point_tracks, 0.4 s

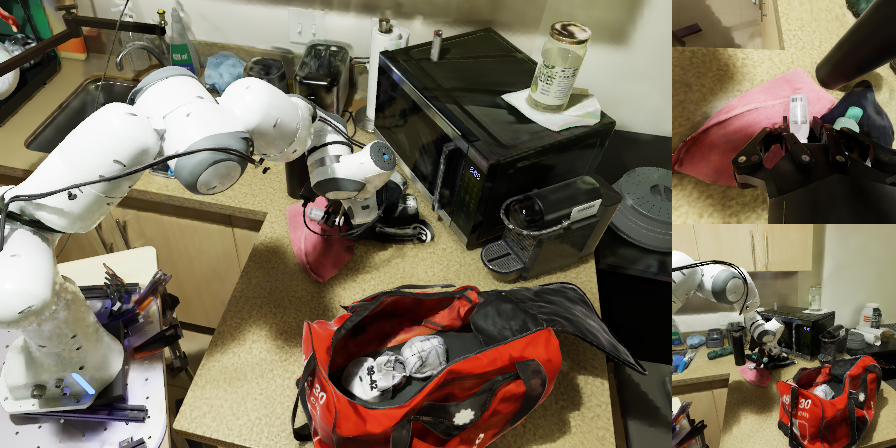R -26 -22 1421, -37 34 86, 36 -80 47, 48. Camera 1059, 0 -68 -73
0: (343.7, 197.9, 1.318)
1: (321.0, 226.0, 1.405)
2: (330.8, 205.1, 1.437)

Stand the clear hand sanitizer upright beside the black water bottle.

0: (343.0, 197.8, 1.316)
1: (320.2, 225.9, 1.404)
2: (330.0, 205.2, 1.436)
